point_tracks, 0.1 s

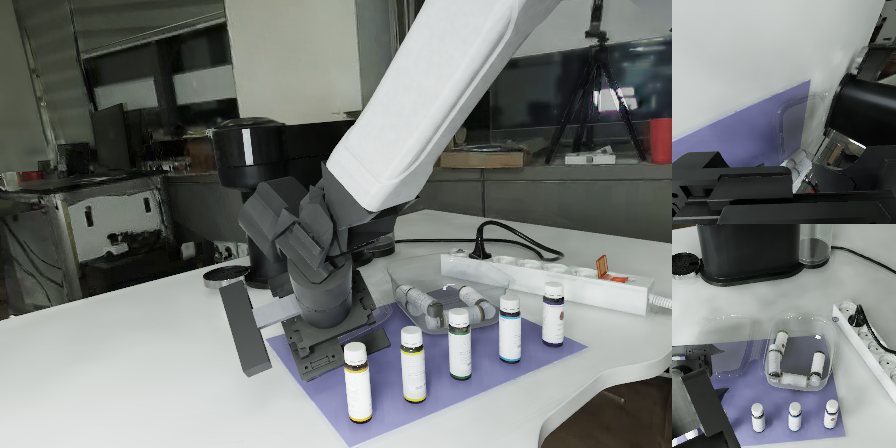R 31 115 566, 3 51 86, -38 -79 48, 74. Camera 294, -9 -97 -22
0: (363.3, 276.6, 0.463)
1: (376.5, 350.4, 0.543)
2: (346.3, 283.9, 0.589)

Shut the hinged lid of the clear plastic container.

0: (361.4, 280.8, 0.466)
1: (373.0, 353.0, 0.548)
2: (344.1, 286.0, 0.592)
